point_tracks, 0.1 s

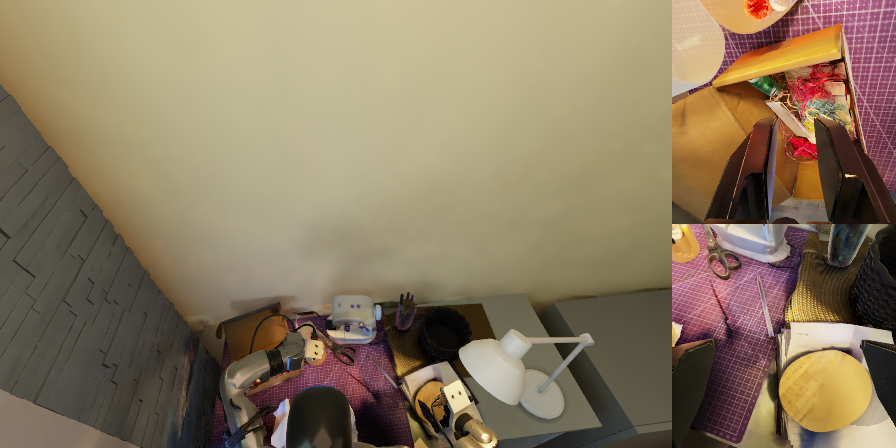R 258 449 840, -35 -12 93, 91 -29 31, 82. L -140 409 1004, -15 53 83, -1 84 -54, 20. Camera 1122, -3 -69 -72
0: (468.2, 428.0, 0.728)
1: (418.4, 404.6, 0.824)
2: (449.9, 387.0, 0.855)
10: (292.7, 346.7, 0.904)
11: (290.7, 361.7, 0.993)
12: (291.8, 348.1, 1.015)

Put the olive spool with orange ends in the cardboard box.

0: (468.2, 428.0, 0.728)
1: (418.4, 404.6, 0.824)
2: (450.0, 386.9, 0.855)
10: (298.4, 345.3, 0.910)
11: (294.2, 360.2, 0.999)
12: (296.4, 346.5, 1.021)
